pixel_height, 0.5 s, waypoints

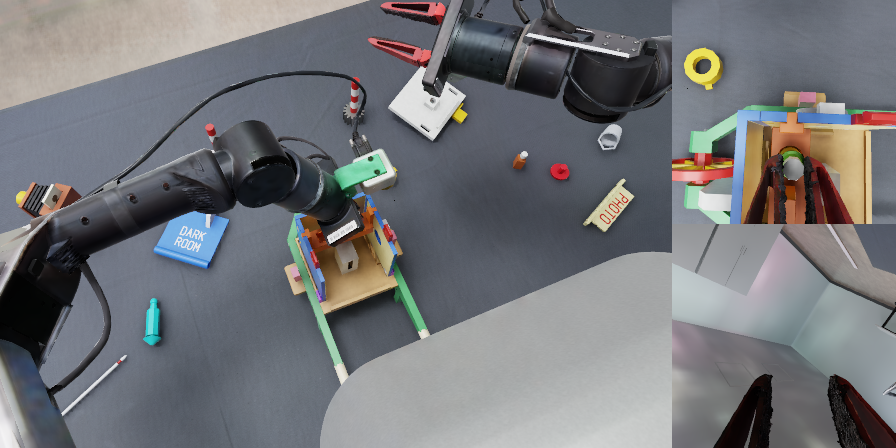R 56 388 413, -88 16 45, -32 50 -80, 28. L 25 604 284, 46 87 18, 37 -1 -93, 11. Camera 783, 0 91 41, 100 0 0

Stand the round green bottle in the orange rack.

R387025395500501500501 L354216171501500499489
